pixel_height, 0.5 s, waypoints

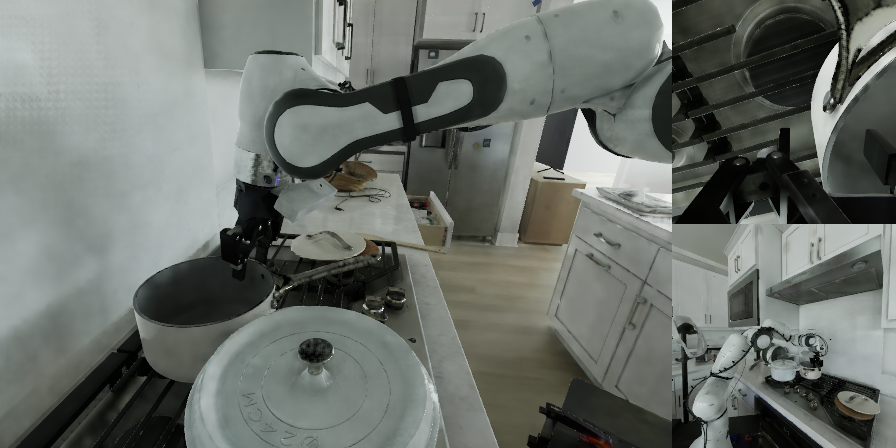R -141 287 523, -18 98 8, -41 0 -91, 53. Camera 425, 1 36 93, 100 -4 0

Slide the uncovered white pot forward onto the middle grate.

R251270129501497501501
